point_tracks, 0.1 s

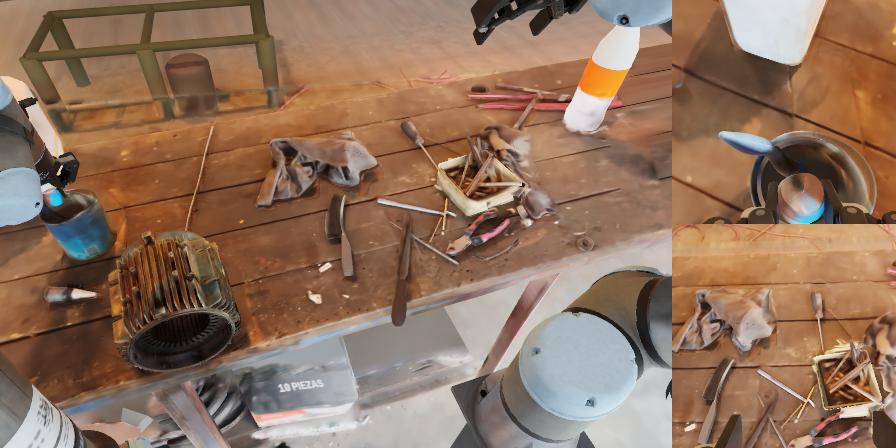R 237 -266 605, -16 21 96, 95 -22 20, 88. L -531 -53 803, -27 36 89, 74 -51 43, 32. Camera 715, 0 -67 -74
0: (561.2, -32.1, 0.489)
1: (470.6, 40.2, 0.594)
2: (537.4, 29.9, 0.616)
10: (27.4, 164.8, 0.696)
11: (65.6, 189.2, 0.814)
12: (37.1, 202.7, 0.792)

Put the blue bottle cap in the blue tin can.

10: (32.3, 161.2, 0.701)
11: (61.4, 190.4, 0.813)
12: (50.2, 195.4, 0.804)
